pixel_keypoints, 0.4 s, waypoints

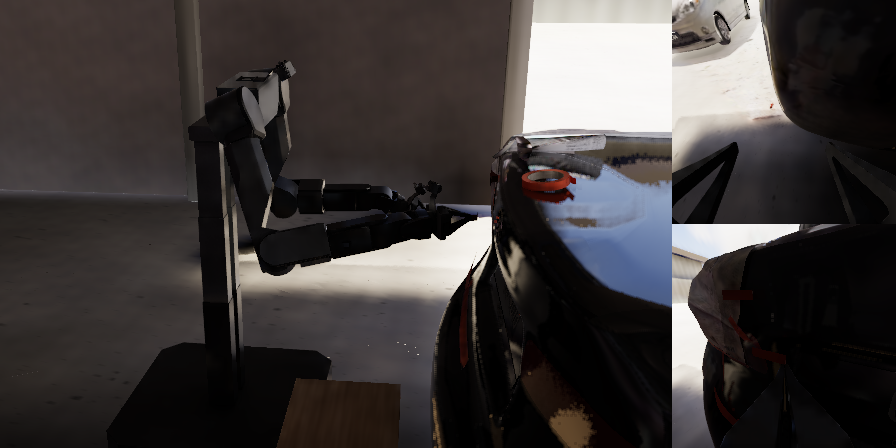R 328 -15 1927, 97 -12 22, 25 31 -92, 1. L 294 0 2452, 86 49 15, -10 46 -88, 99. Base. Camera 1590, 0 -94 -34

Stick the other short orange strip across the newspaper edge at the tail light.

R586511546627500545629502549 B500500500
